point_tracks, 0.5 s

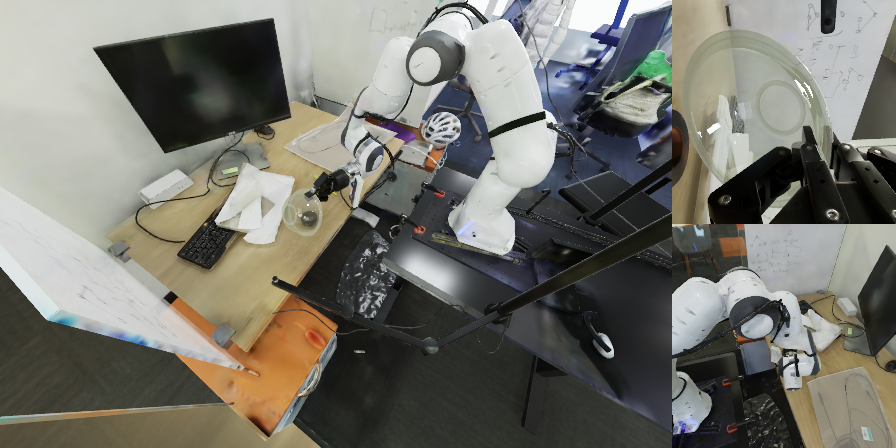R -96 -98 871, -75 48 -46, 7 -62 -78, 13. Camera 801, 0 -57 -82
0: (334.2, 182.6, 0.926)
1: (308.8, 199.7, 0.884)
2: (308.7, 193.0, 0.858)

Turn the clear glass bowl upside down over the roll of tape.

0: (337.6, 174.5, 0.906)
1: (313.9, 199.1, 0.904)
2: (310.6, 186.0, 0.839)
